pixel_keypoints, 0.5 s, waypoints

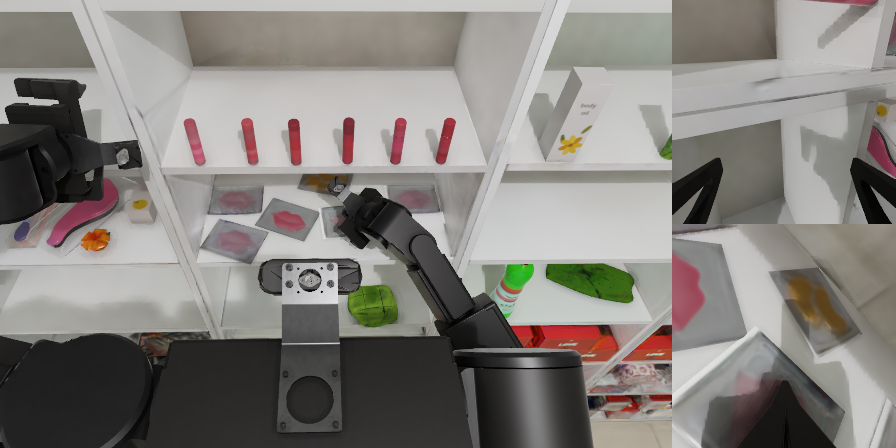R 23 -23 937, -41 -16 90, 64 -75 16, 0. L -322 -123 592, 1 -48 88, -3 88 48, 100. Camera 715, 1 -65 -76

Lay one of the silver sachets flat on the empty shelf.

R550552449515541454521529455 L198408500262420498241289502
